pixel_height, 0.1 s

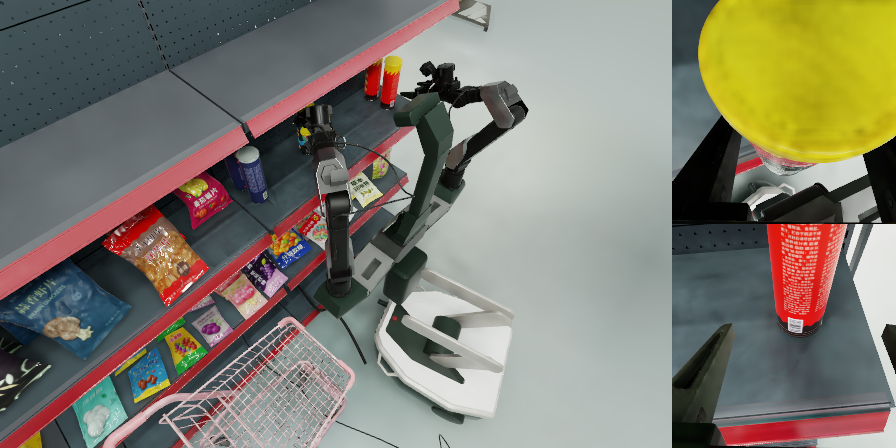R 302 842 1235, -60 37 71, 77 0 64, 91. L -59 809 892, -13 67 73, 82 -35 46, 64. Camera 985, 0 82 57, 100 0 0

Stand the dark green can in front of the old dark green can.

R412089143500500500501 L323127193510518530460
